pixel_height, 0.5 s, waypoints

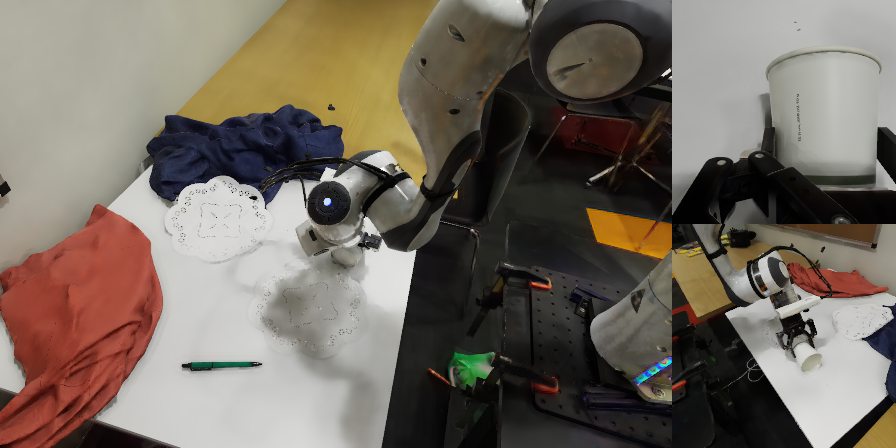R 98 701 696, 21 79 57, 93 2 -37, 74. Camera 747, 6 68 73, 100 -9 0

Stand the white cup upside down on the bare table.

R357236063499499498499
